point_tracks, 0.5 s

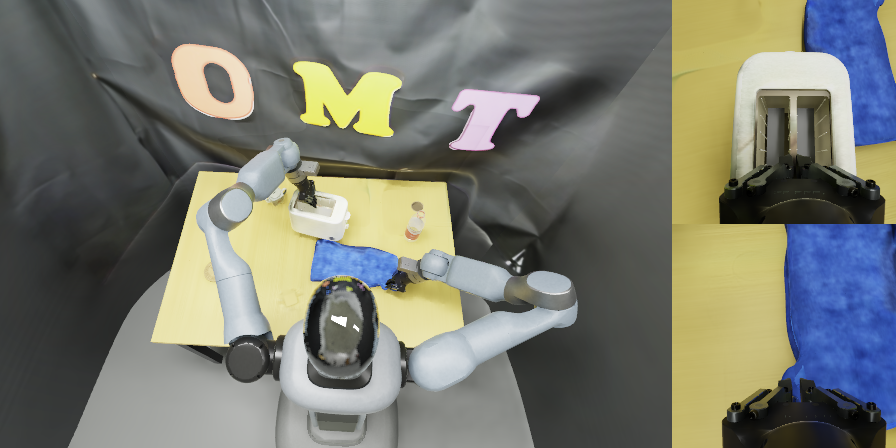R 194 241 1415, -42 37 82, 16 -87 47, 9. L -80 -69 1422, 29 53 80, -27 84 -47, 5. Camera 1404, 0 -48 -88
0: (404.1, 278.4, 1.317)
1: (385.8, 289.8, 1.409)
2: (386.5, 282.7, 1.422)
10: (304.7, 187.3, 1.327)
11: (314.6, 208.8, 1.416)
12: (316.5, 203.6, 1.428)

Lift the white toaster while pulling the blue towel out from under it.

0: (416.3, 293.0, 1.289)
1: (397.0, 303.5, 1.381)
2: (397.1, 298.4, 1.391)
10: (304.6, 187.3, 1.327)
11: (314.7, 208.3, 1.418)
12: (316.3, 204.1, 1.427)
